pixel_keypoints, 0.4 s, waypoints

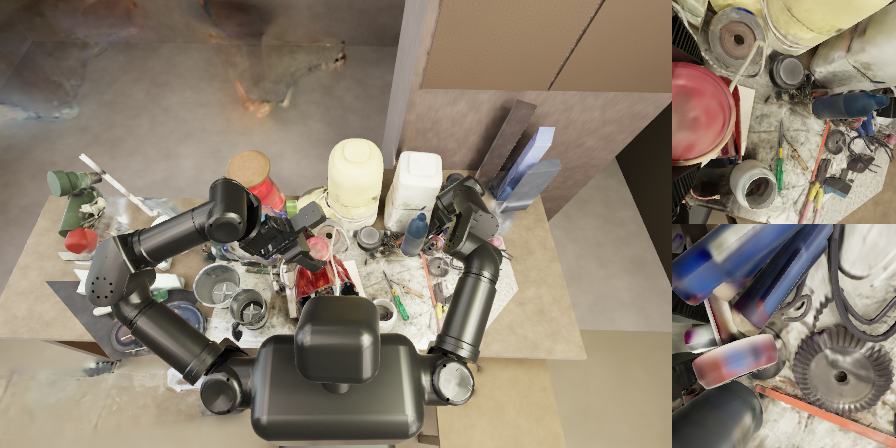R 342 34 1351, -33 48 81, -83 25 -49, 24. L -49 74 990, 48 23 85, 40 80 -44, 77. Camera 1229, 0 -49 -87

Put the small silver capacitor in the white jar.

R611489498596511496589514501 L456529500487560504476523496
